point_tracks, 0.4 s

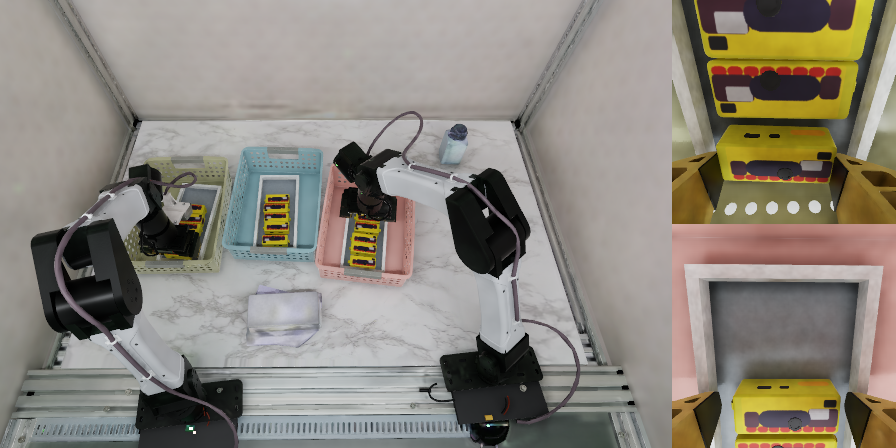R 78 -23 973, 2 29 96, 99 9 -5, 77. L -370 66 913, -3 47 88, 100 8 -1, 60. Camera 856, 1 -51 -86
0: (370.5, 197.3, 0.859)
1: (348.0, 212.9, 0.976)
2: (386.9, 216.4, 0.971)
10: (158.2, 228.5, 0.807)
11: (194.4, 253.5, 0.913)
12: (160.5, 250.7, 0.914)

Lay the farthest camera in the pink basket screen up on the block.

0: (370.4, 198.2, 0.860)
1: (348.0, 214.0, 0.977)
2: (386.8, 217.4, 0.972)
10: (158.2, 228.4, 0.807)
11: (192.5, 253.4, 0.913)
12: (162.4, 250.9, 0.914)
